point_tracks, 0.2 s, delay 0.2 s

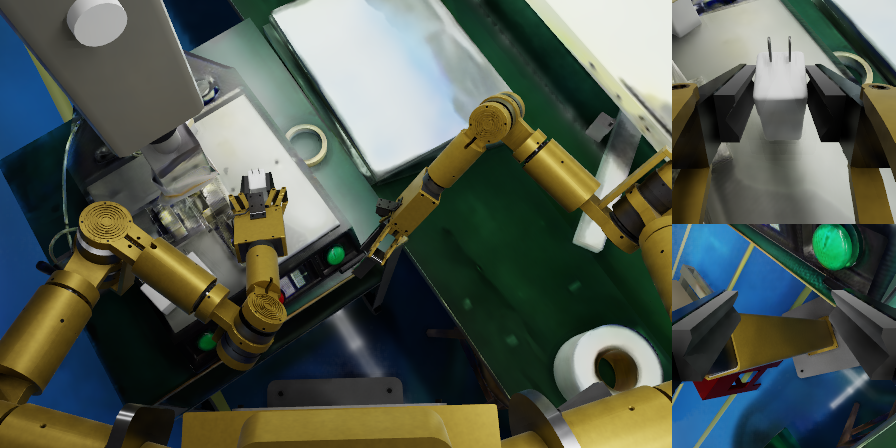R 52 69 1187, -51 61 61, 25 -58 78, 61. L -151 -81 1178, -13 -55 83, 99 -14 6, 33. Camera 1337, 0 -32 -95
0: (397.9, 221.9, 1.114)
1: (358.2, 273.1, 1.155)
2: (367.0, 247.2, 1.218)
10: (259.5, 215.4, 1.079)
11: (271.3, 179.9, 1.180)
12: (244.0, 183.7, 1.177)

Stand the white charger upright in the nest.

0: (397.9, 221.8, 1.114)
1: (358.1, 273.4, 1.155)
2: (367.0, 246.9, 1.219)
10: (243.4, 226.2, 1.026)
11: (239.2, 199.4, 1.133)
12: (229.0, 203.4, 1.130)
